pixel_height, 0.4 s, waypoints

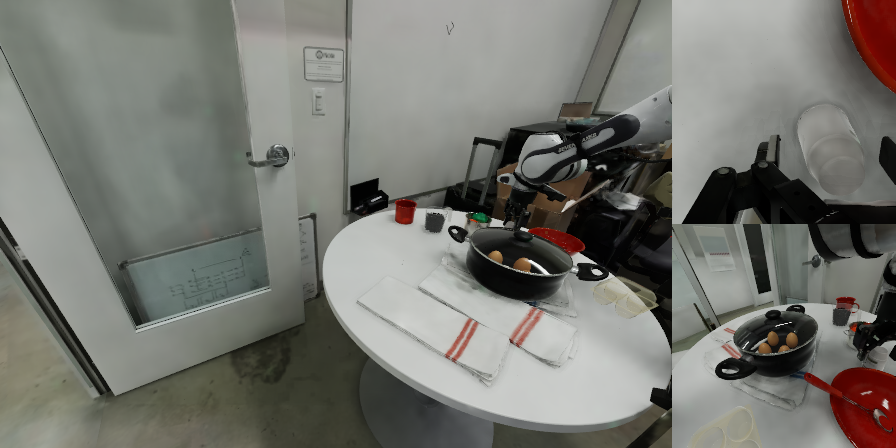R 651 473 872, 0 100 0, -16 0 -99, 70. Camera 516, 0 46 89, 100 -1 0

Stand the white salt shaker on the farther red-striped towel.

R510229043500500500442
